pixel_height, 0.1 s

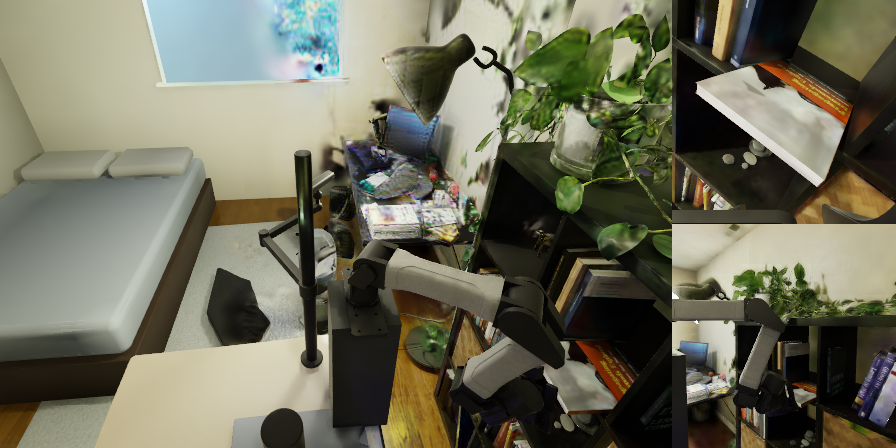R 473 830 469, 86 30 42, 51 -38 -77, 66. Camera 838, 0 56 83, 100 0 0

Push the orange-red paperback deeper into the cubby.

R537397018523528521499
